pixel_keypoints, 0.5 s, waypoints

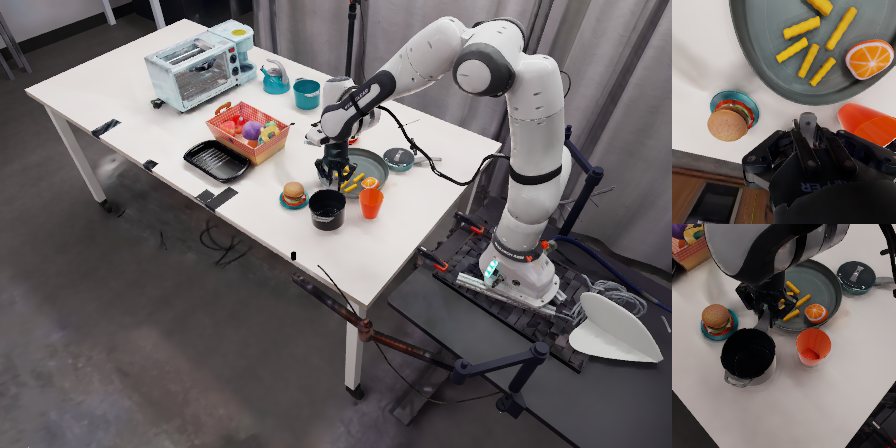R -2 -120 1443, -3 82 58, 97 16 -18, 24. Camera 1056, 0 -68 -73

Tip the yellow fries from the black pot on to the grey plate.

R499399513495448511501450514
